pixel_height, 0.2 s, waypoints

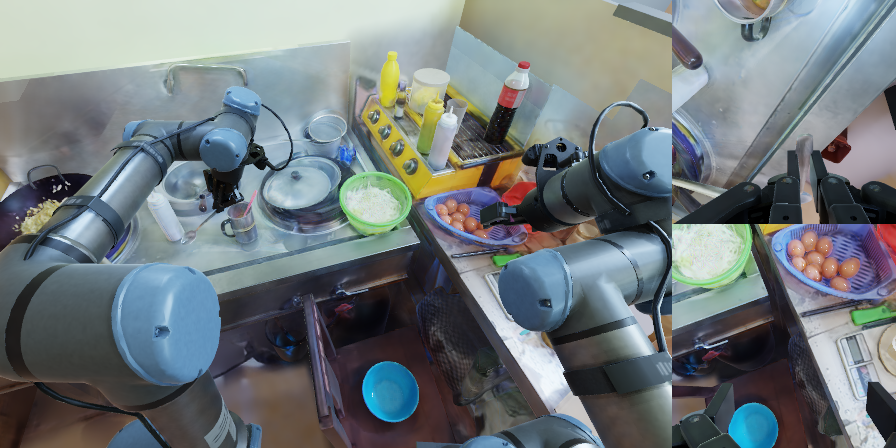R 336 486 433, 0 87 49, 100 3 -5, 88. L -306 626 622, -38 92 -8, 72 24 -65, 10. Camera 859, 0 74 67, 100 0 0

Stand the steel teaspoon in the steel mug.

L221205227509493498490
